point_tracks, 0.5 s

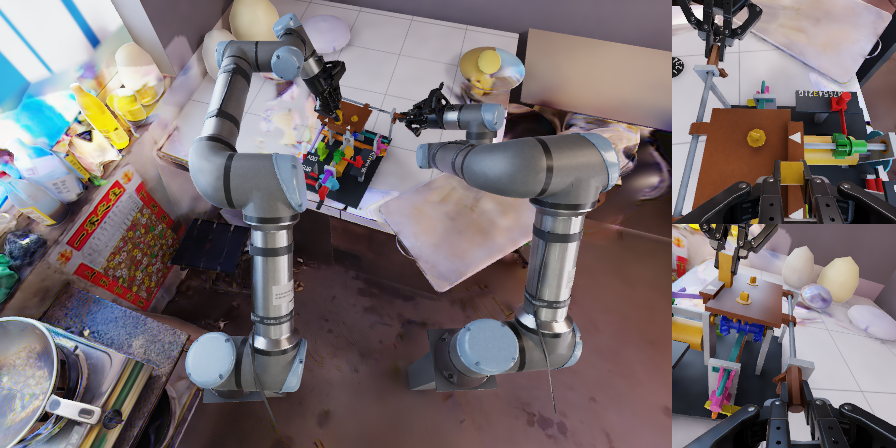R 225 -360 1221, -71 -20 67, 39 -91 15, 17. L 7 -351 1172, 45 58 68, -42 81 -41, 21. Camera 1068, -2 -47 -89
0: (434.5, 117.2, 1.140)
1: (400.7, 122.1, 1.218)
2: (404.7, 112.6, 1.223)
10: (320.3, 84.8, 1.091)
11: (335.4, 120.2, 1.164)
12: (340.8, 111.5, 1.181)

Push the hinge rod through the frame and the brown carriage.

0: (432.3, 122.6, 1.139)
1: (401.7, 120.2, 1.222)
2: (403.8, 114.4, 1.219)
10: (320.4, 84.8, 1.091)
11: (336.8, 118.0, 1.168)
12: (339.4, 113.8, 1.176)
